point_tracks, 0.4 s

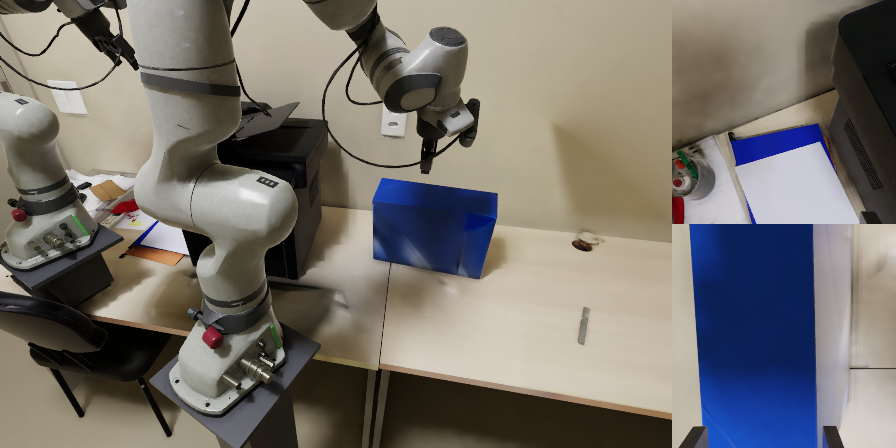R 240 -163 963, 11 53 84, -28 83 -48, 60. L -612 -466 1086, 24 48 84, 84 33 -43, 88. Camera 841, 0 -81 -58
0: (432.4, 127.9, 0.862)
1: (429.7, 151.0, 0.983)
2: (425.0, 173.6, 0.944)
10: (97.3, 28.7, 0.985)
11: (140.4, 69.2, 1.062)
12: (118.6, 64.0, 1.109)

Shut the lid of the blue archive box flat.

0: (431.5, 129.2, 0.866)
1: (429.1, 152.1, 0.986)
2: (424.4, 174.8, 0.947)
